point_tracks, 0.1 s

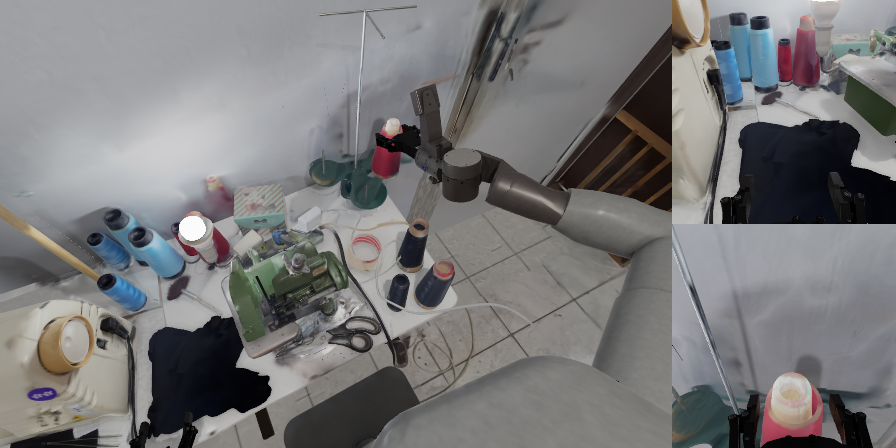R 139 -225 817, -38 -52 77, 91 -35 22, 66. L -310 368 604, -19 -67 72, 98 -17 10, 70. Camera 815, 0 -53 -85
0: (420.4, 149.8, 0.725)
1: (376.8, 138.3, 0.808)
2: (407.4, 128.1, 0.827)
10: (152.4, 510.0, 0.518)
11: (191.6, 419.6, 0.609)
12: (140.6, 430.9, 0.600)

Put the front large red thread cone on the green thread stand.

0: (433.1, 153.1, 0.686)
1: (385.6, 141.0, 0.769)
2: (418.0, 130.0, 0.788)
